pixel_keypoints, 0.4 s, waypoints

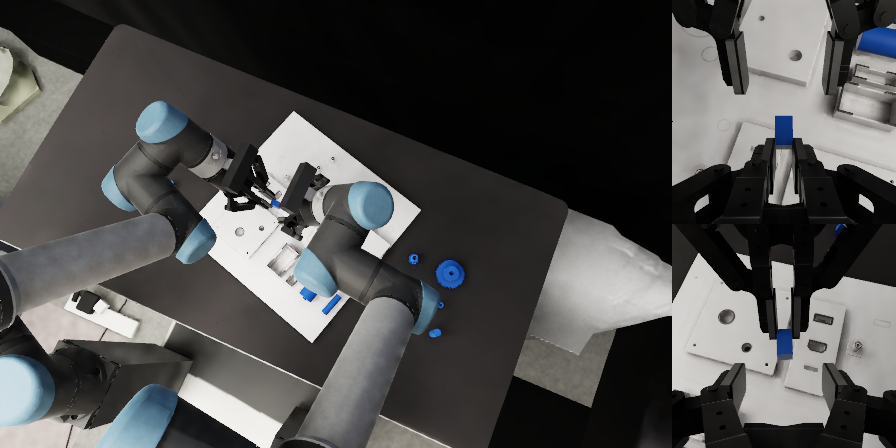R -93 -33 1049, -52 -1 85, 41 -88 24, 52. L -147 -53 1071, 53 42 74, -39 89 -22, 12. Camera 1130, 0 -24 -97

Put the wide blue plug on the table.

R478502502444524504469493512 L391420500428468501432457499
